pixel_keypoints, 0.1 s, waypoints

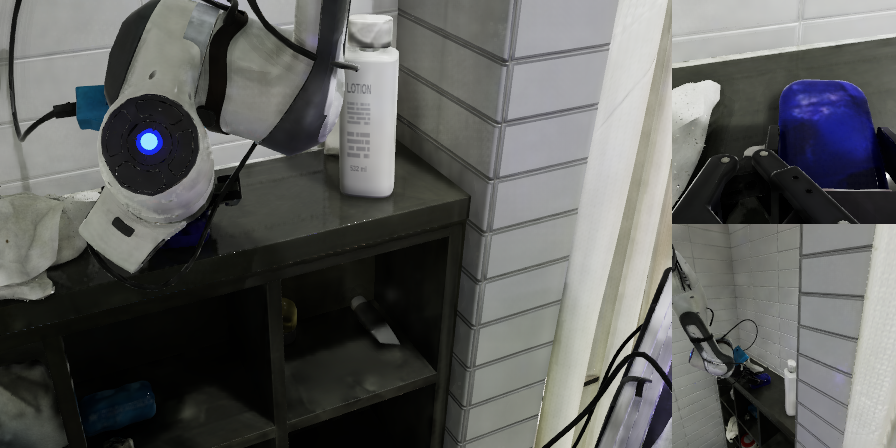R -184 -23 857, -16 10 98, 98 -10 17, 71. Camera 738, 0 -86 -51

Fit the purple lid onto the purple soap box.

R333455508320479512364472503
